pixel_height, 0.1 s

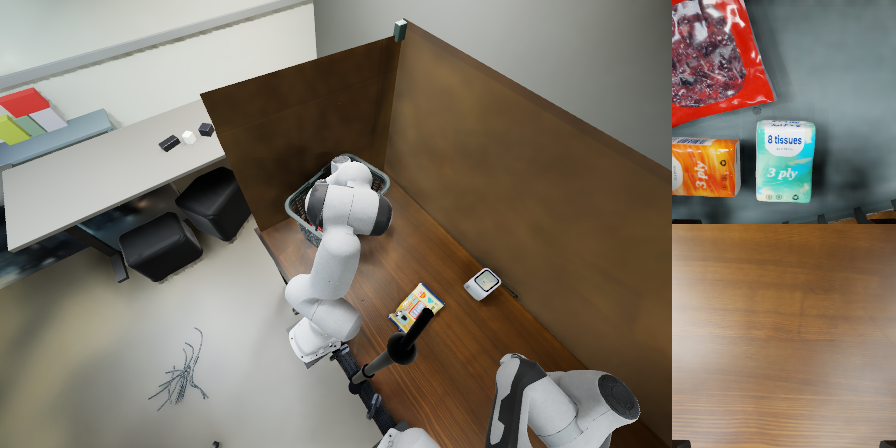R 509 853 -16, 1 100 0, 58 -1 -82, 78. L 48 1046 716, 11 98 -18, 81 1 59, 67. Camera 1201, 0 85 52, 100 0 0

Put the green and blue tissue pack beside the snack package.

R526393348 L347211137501500499502
